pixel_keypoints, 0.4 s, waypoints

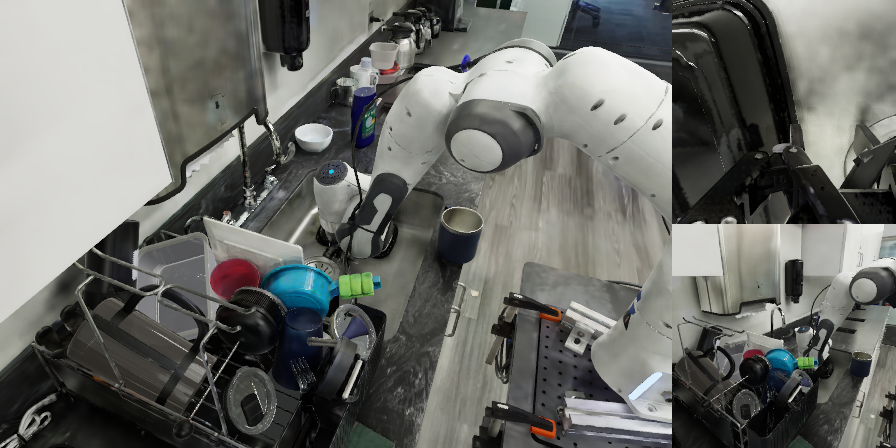R 20 78 1206, 9 53 84, -51 75 -42, 43. Camera 705, 0 -77 -63

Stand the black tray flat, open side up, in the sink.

R504509501512530500505555500
